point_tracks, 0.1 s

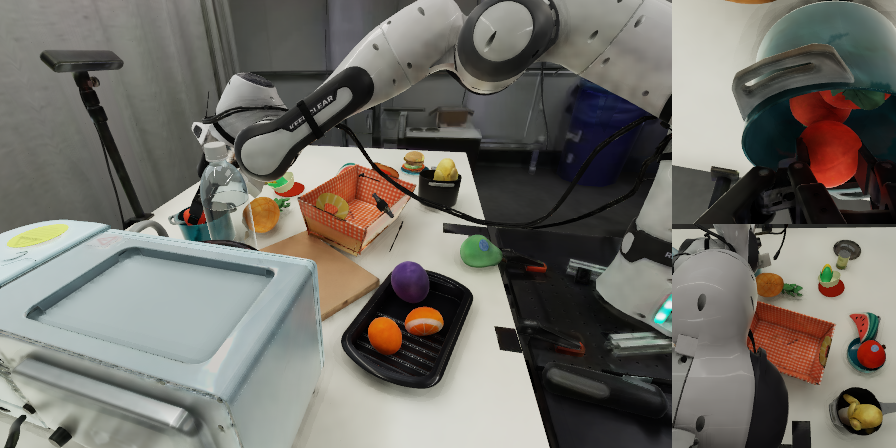R -323 -20 771, -51 72 47, 2 56 -83, 35. Camera 434, -3 -87 -50
0: (214.2, 174.7, 0.714)
1: (200.2, 209.3, 0.793)
2: (192.4, 222.1, 0.748)

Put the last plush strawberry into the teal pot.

0: (214.8, 174.5, 0.713)
1: (198.7, 213.3, 0.778)
2: (195.8, 218.0, 0.761)
